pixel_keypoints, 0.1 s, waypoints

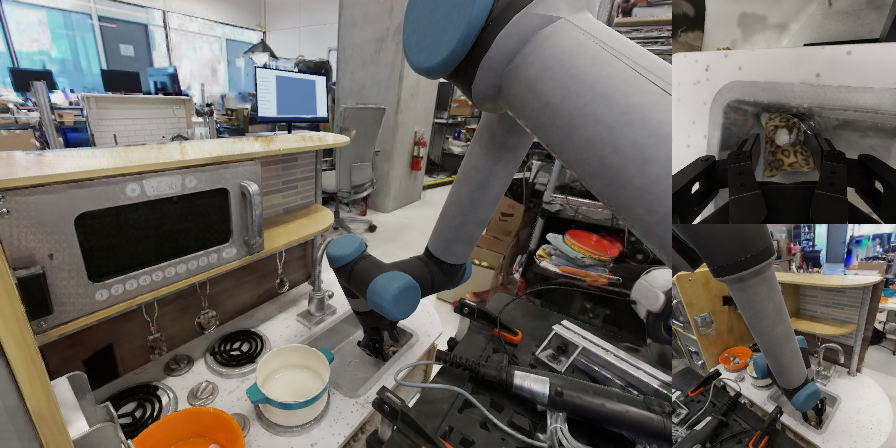R 120 280 752, 36 81 47, -56 59 -59, 46. Camera 572, 5 -93 -37

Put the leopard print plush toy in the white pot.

R536628506557666502546697508
